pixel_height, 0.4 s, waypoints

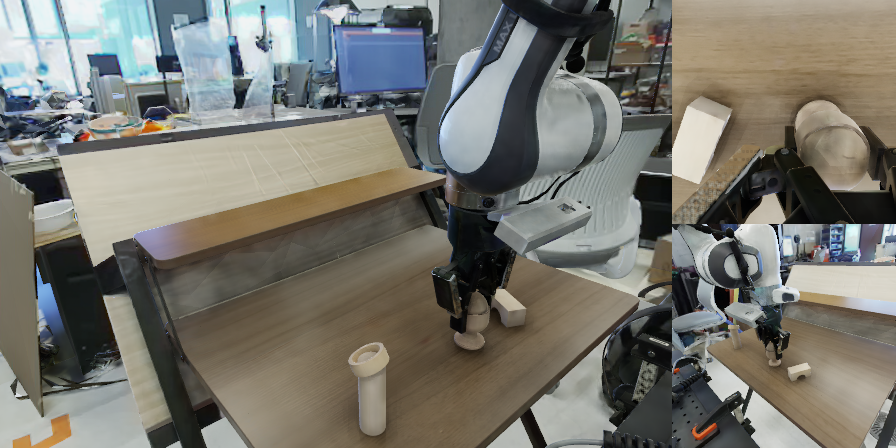R 173 346 513, 0 100 -1, -81 -1 -59, 49. Camera 389, -1 36 93, 100 4 0

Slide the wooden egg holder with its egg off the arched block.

R465315044501502499460
